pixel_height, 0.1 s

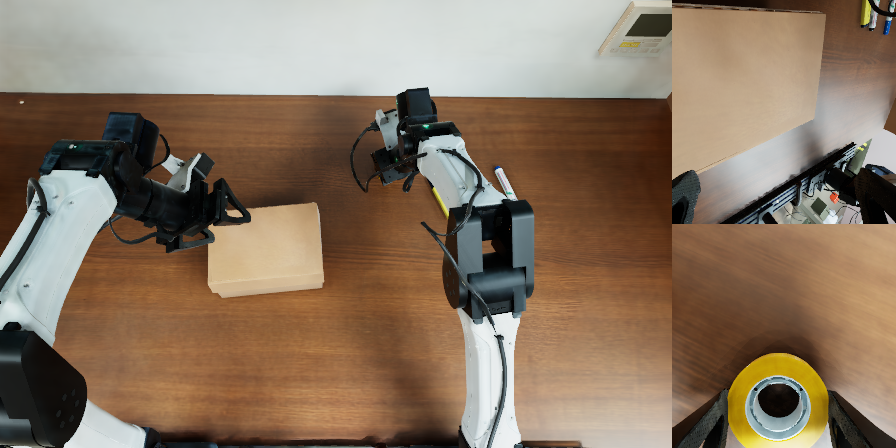R 119 810 516, -17 90 40, 91 0 41, 54. L -163 641 292, 64 77 4, 76 -64 12, 84. Camera 835, 1 90 43, 100 -1 0

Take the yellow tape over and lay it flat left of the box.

R392162052500500503489 L231226195494496497501
